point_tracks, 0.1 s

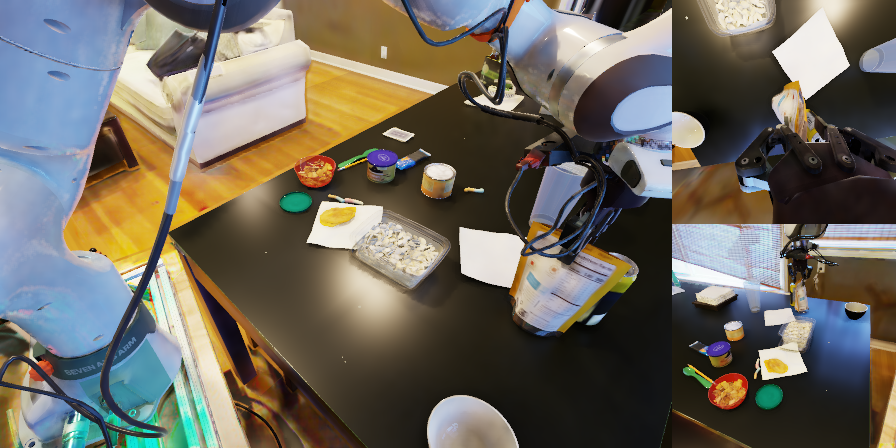R 384 39 551, 5 73 68, 81 -43 40, 49. Camera 573, -2 -75 -66
0: (612.5, 188.4, 0.469)
1: (563.8, 258.6, 0.537)
2: (586.5, 238.7, 0.565)

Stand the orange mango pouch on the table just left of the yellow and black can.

0: (611.3, 190.2, 0.471)
1: (563.9, 260.1, 0.539)
2: (586.5, 240.0, 0.566)
